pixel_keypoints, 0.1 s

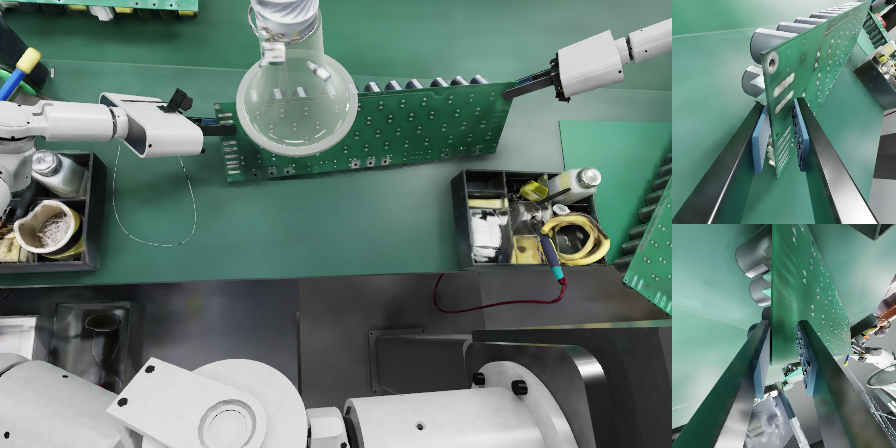R 349 -267 831, -81 18 56, -35 62 -70, 19. L -200 -174 744, 65 -14 75, 70 50 -51, 17. Camera 809, 15 -25 -96

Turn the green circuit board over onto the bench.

R740268506673298496672304511 L326355505392360510386354498
